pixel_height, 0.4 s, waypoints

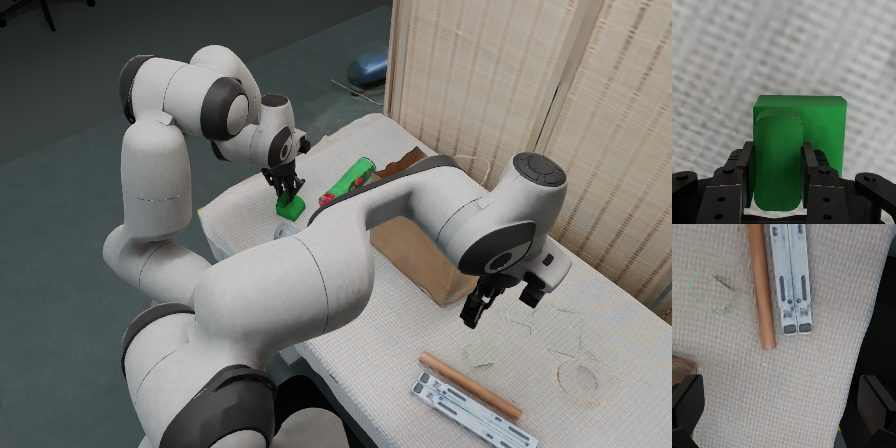R 254 794 479, 0 100 0, -66 0 -75, 85. L -149 1106 1034, 1 100 0, 87 -1 -49, 24. Camera 1170, 0 77 64, 100 0 0

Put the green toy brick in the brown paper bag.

R485305376500500500501 L285195065500500500476
